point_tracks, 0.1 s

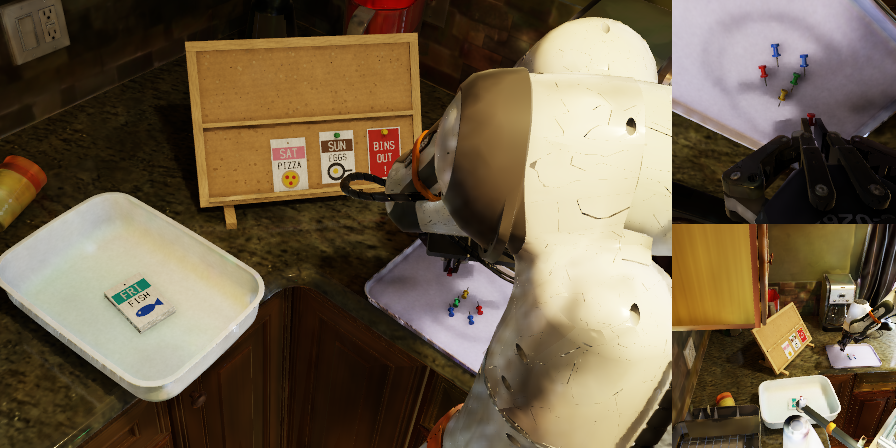R 184 62 1099, -5 60 80, -99 -13 3, 8. Camera 837, 8 -73 -68
0: (466.9, 217.1, 1.003)
1: (460.2, 264.0, 1.098)
2: (442.7, 261.7, 1.099)

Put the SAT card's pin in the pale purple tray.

0: (466.7, 231.9, 1.015)
1: (457.8, 276.7, 1.111)
2: (445.3, 274.8, 1.112)
